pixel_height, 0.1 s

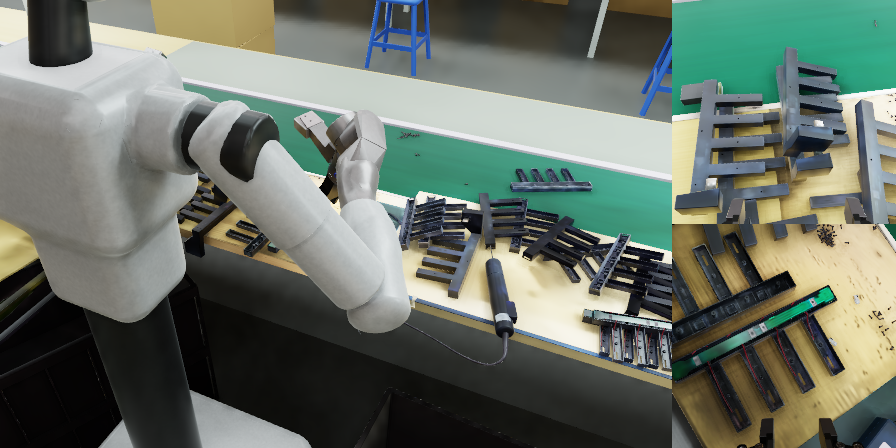R -21 714 1028, -22 85 48, 83 -10 55, 30. L -363 642 1225, 43 58 69, 84 1 -54, 70. Camera 836, 0 60 80, 100 0 0

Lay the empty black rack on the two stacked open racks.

R312204112493486496498
